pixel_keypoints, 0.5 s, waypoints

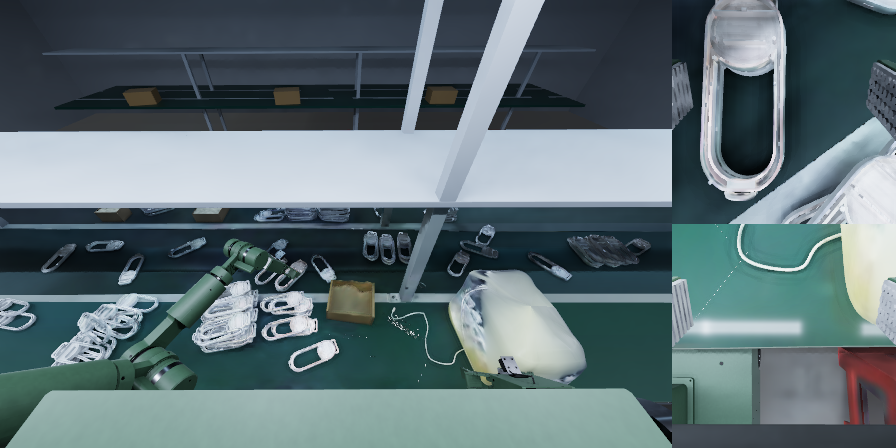R 373 384 590, 1 38 93, 100 0 -1, 85. L -190 191 957, 30 35 89, 82 39 -43, 83. Base. Camera 888, -1 -73 -68

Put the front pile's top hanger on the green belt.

done
